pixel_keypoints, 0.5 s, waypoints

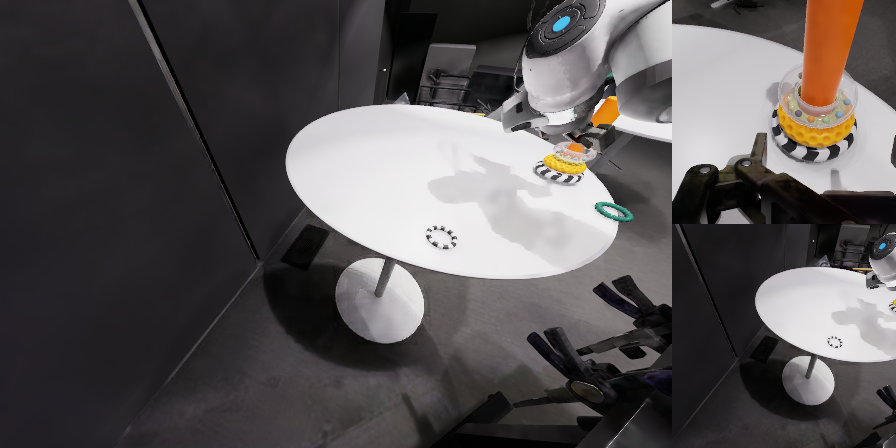R 542 -195 493, 74 16 65, 41 67 -62, 88. Camera 329, 1 -69 -73

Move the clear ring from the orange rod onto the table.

R725354626713377586755406589
